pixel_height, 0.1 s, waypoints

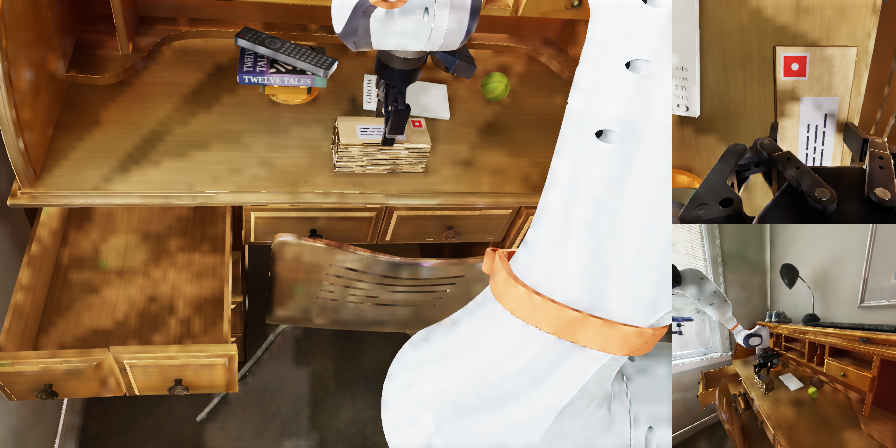R 157 638 762, 0 100 -1, 10 -1 -99, 69. Camera 713, 9 76 64, 99 -11 0

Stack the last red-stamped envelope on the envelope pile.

R384129072500500500519
